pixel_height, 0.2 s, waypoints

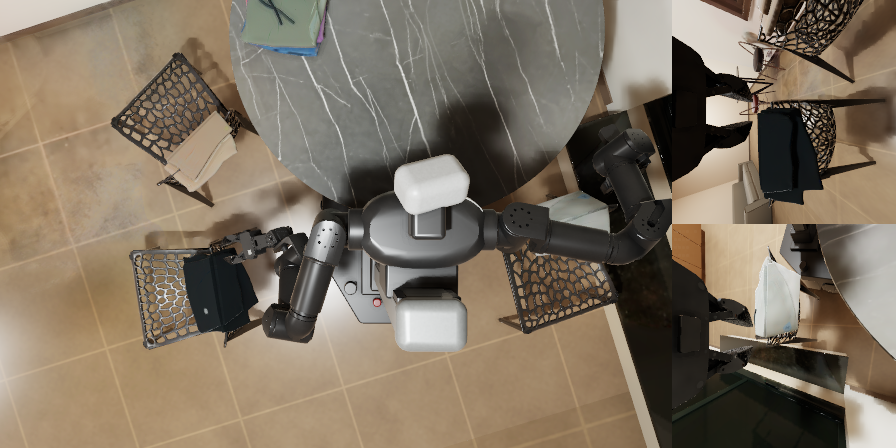R 840 1885 79, 21 92 -34, 91 -6 40, 37. L -409 1948 -122, -78 59 -22, 26 -3 -97, 36. Camera 2004, -2 100 -2, 100 2 0

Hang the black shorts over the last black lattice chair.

R615190118500500500501 L226251090500500500501
